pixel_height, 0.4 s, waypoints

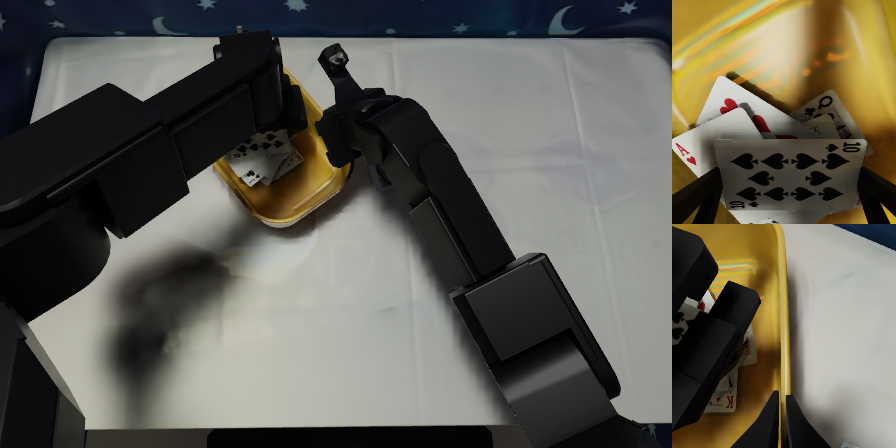R -12 672 379, -47 74 48, 80 12 59, 4. L -113 697 374, -7 100 -4, 98 7 20, 85. Camera 734, 0 95 32, 100 0 0

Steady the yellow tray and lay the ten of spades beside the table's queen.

R328124060500501501496 L256117086501501500495
